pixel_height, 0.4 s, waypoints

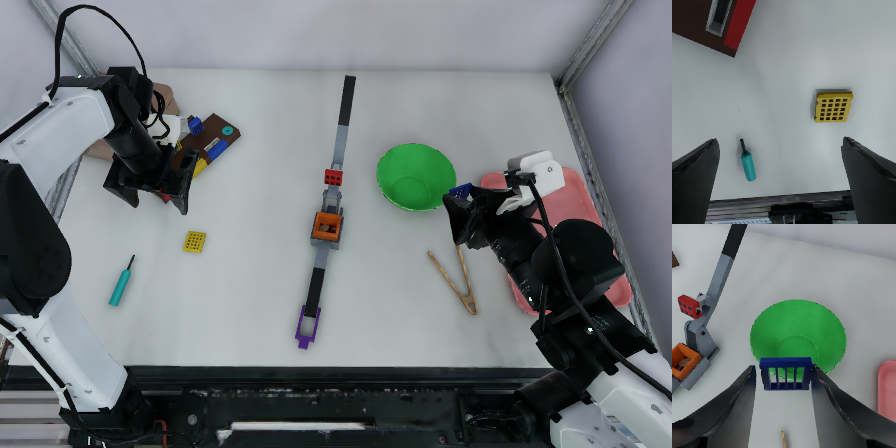R 196 492 296, -34 11 93, 94 -1 35, 35. L -315 635 360, 1 100 7, 99 0 -16, 89. Camera 715, 1 90 44, 100 -2 0

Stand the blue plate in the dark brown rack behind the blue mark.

R464193223500499500486 L132167130506518492501
